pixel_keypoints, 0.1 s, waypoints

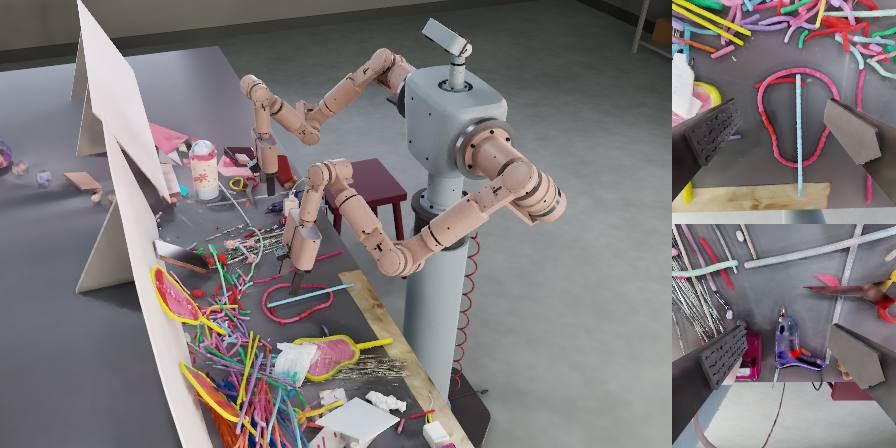R -225 -126 2248, 1 82 57, -34 -53 78, 82. L -125 151 1832, -26 84 48, -35 -54 76, 82. Camera 1268, 0 -83 -56

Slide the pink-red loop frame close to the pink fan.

R430395500436453502428433498 L473530531458567530470599531
